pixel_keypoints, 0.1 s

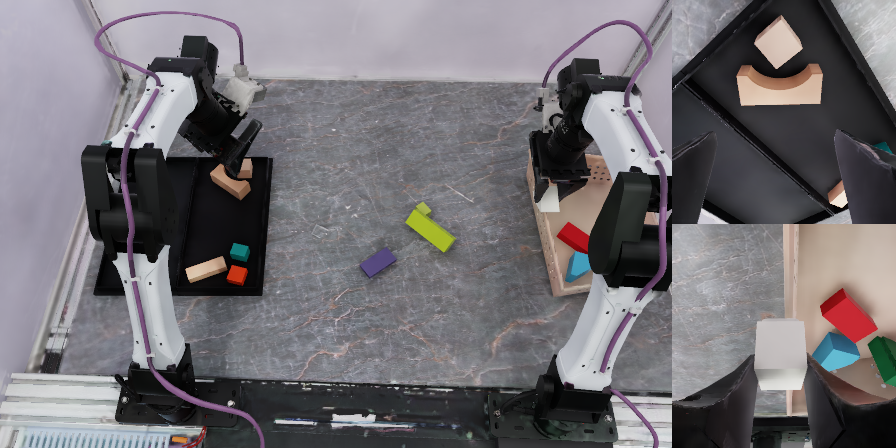R 380 -55 992, 2 39 92, 100 0 -2, 31. L -219 -128 1056, 20 27 94, 79 53 -32, 83. Camera 955, -1 -50 -87

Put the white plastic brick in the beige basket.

R766407488731458488742458489 L359360500407421499367380501
